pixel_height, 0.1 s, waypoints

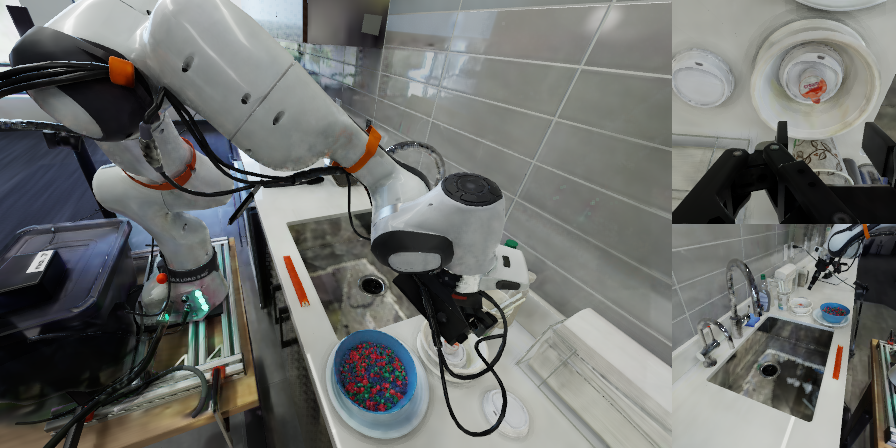R 282 465 354, 31 94 14, -45 1 89, 58. Camera 634, 4 57 82, 100 -7 0

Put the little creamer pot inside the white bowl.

R455317170501499501499
